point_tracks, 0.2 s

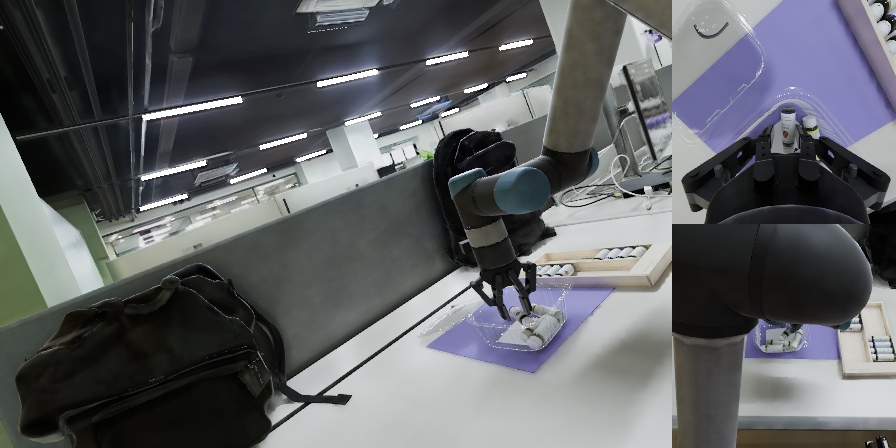R 374 178 750, 38 92 6, 92 -37 -12, 34. Camera 381, -37 -93 -5
0: (495.0, 256.3, 0.743)
1: (502.4, 313.4, 0.753)
2: (527.7, 304.6, 0.747)

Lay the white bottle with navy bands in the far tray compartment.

0: (497.4, 259.9, 0.741)
1: (504.9, 317.2, 0.751)
2: (530.5, 308.5, 0.744)
